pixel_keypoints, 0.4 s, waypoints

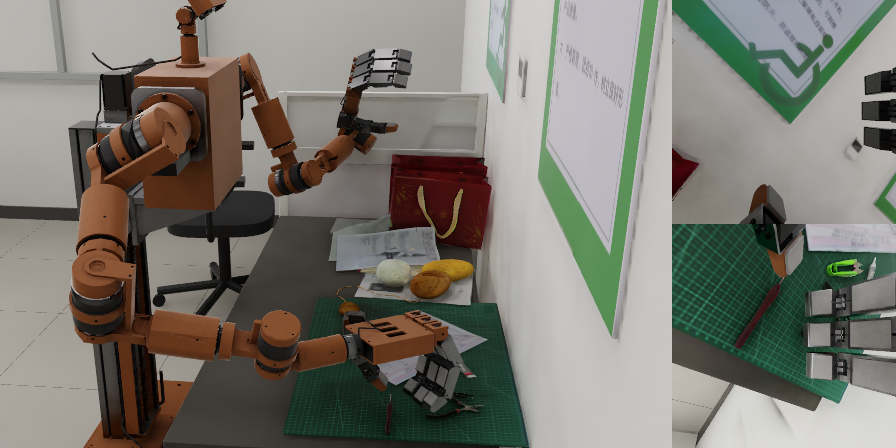R 118 314 1530, -12 93 34, -89 -25 37, 37, tips -133 -53 131, -135 -96 129, -113 -124 127, -91 -149 114. L 168 -316 2195, 92 38 6, 37 -85 -38, 121, tips -131 38 143, -217 178 107, -191 209 105, -162 233 93. Camera 866, 0 -94 -34

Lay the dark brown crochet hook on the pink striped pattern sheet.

R560678484570764489544756484t500500500i501500500m500500500r501501500 L521303501571294501550363501t500500500i501500501m501500501r500500500
